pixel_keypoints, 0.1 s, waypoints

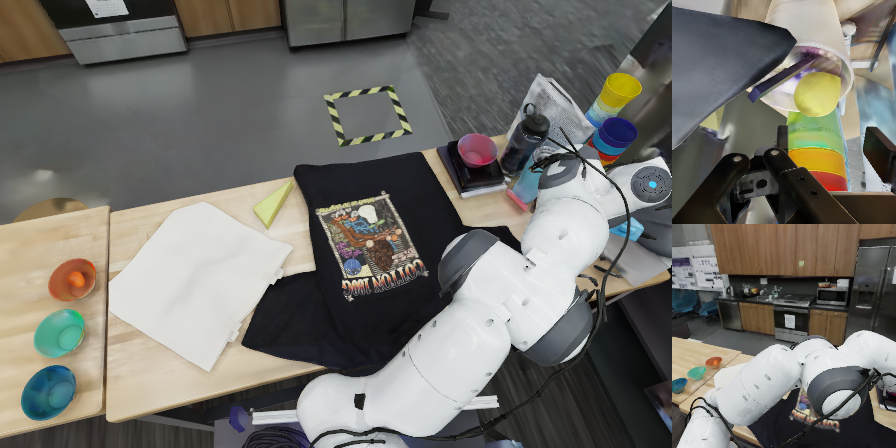R 679 -92 1069, 32 -6 95, -88 -38 27, 59. Camera 1092, 0 -48 -88

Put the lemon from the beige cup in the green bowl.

R779440504779447504749434502
